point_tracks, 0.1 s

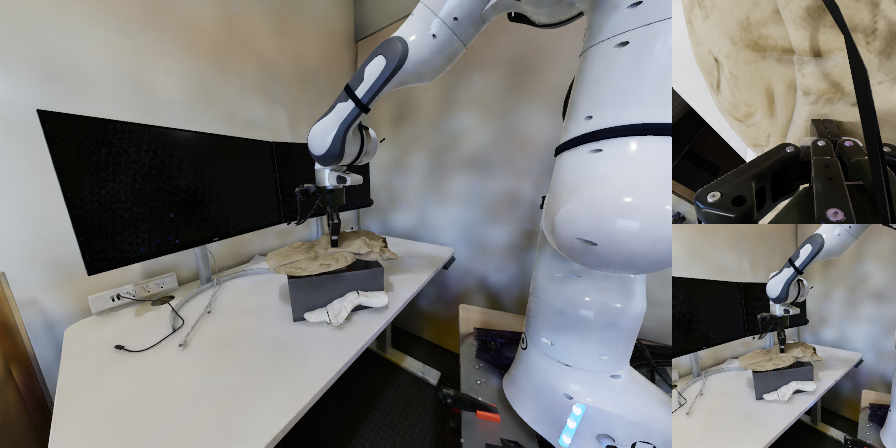R -6 56 661, 4 97 22, -15 -21 97, 3. Camera 407, -4 -97 -22
0: (332.3, 202.9, 0.635)
1: (334.7, 243.7, 0.650)
2: (333.5, 241.5, 0.672)

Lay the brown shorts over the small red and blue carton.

0: (331.6, 202.6, 0.636)
1: (334.0, 243.1, 0.653)
2: (333.0, 241.2, 0.672)
